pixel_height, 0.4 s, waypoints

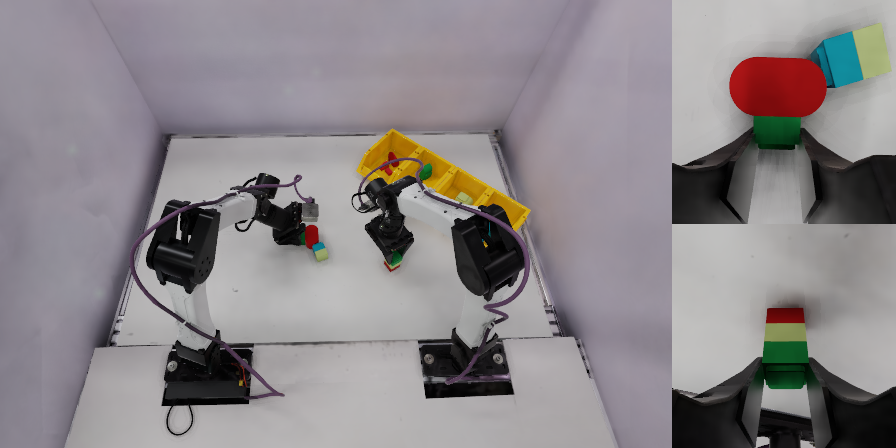R 153 892 437, -1 100 1, 85 0 52, 31. L -106 923 513, 67 74 4, 8 -2 -100, 31. Camera 947, 0 86 51, 100 0 0

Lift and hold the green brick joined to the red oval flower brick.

R393255055500500500521 L299237024500500500469
